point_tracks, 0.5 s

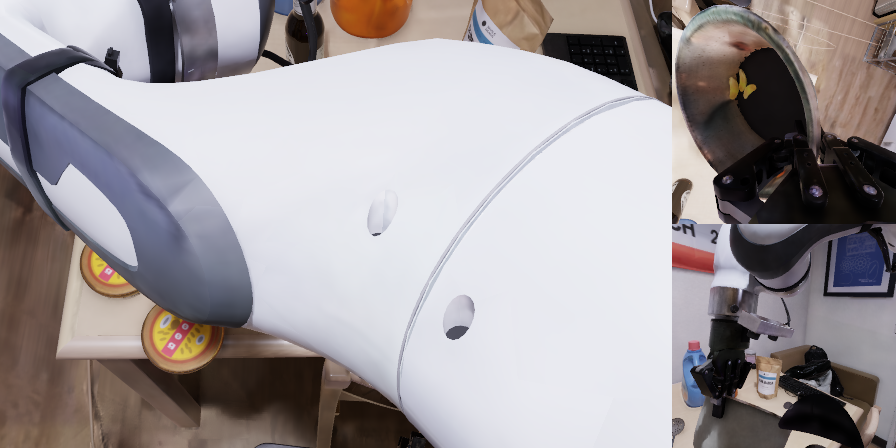R -197 -45 600, -23 53 82, -92 16 -36, 14. Camera 853, 4 -43 -90
0: (113.9, 82.2, 0.502)
1: (139.1, 172.5, 0.606)
2: (100.8, 177.3, 0.594)

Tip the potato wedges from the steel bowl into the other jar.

0: (151.3, 108.5, 0.495)
1: (116.6, 194.4, 0.583)
2: (93.8, 194.2, 0.570)
